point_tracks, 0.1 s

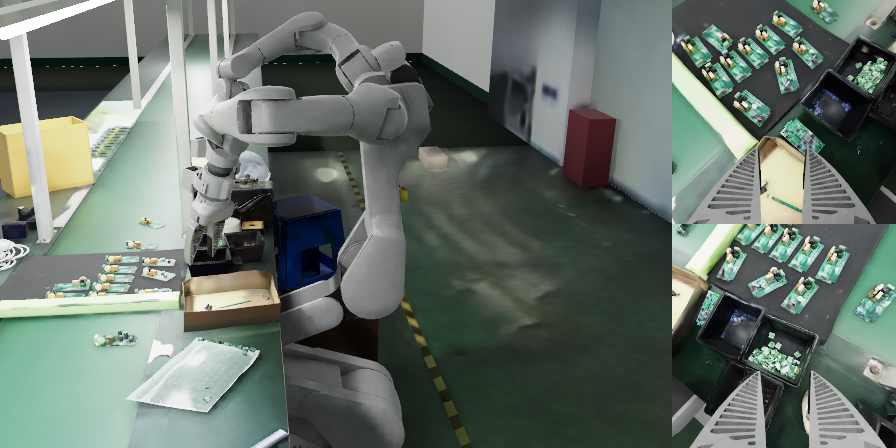R -333 -30 2078, -13 99 9, -61 -16 77, 60. L -327 73 1803, -27 81 52, 63 -26 73, 59. Base. Camera 802, 0 -94 -34
0: (221.5, 170.4, 2.067)
1: (223.4, 215.4, 2.047)
2: (209.3, 211.3, 2.109)
10: (209.2, 213.5, 1.740)
11: (212.5, 249.5, 1.832)
12: (187.6, 259.1, 1.774)
base: (0.000, 0.000, 0.000)

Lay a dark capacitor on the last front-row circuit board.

done
